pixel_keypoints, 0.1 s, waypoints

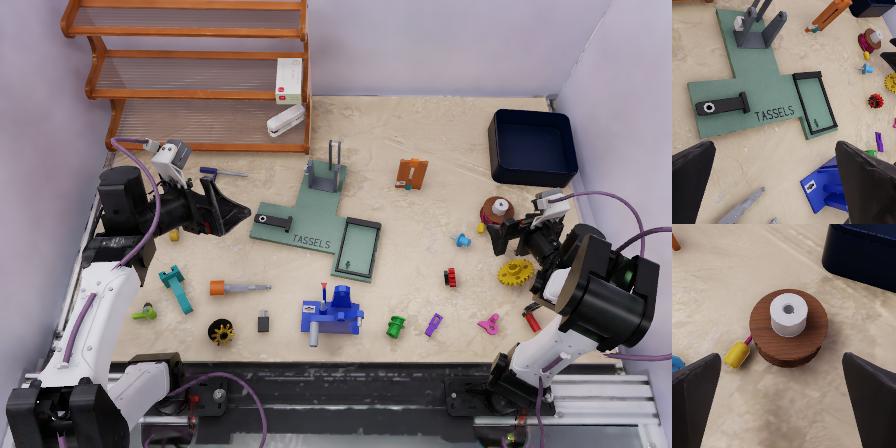R 377 -5 1043, -29 -68 67, 95 -25 16, 89. L -197 -33 875, 64 -42 64, 75 16 -64, 90. Camera 966, 1 -48 -88

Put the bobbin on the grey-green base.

R706553498652500499701483498 L337516500411480501375467500
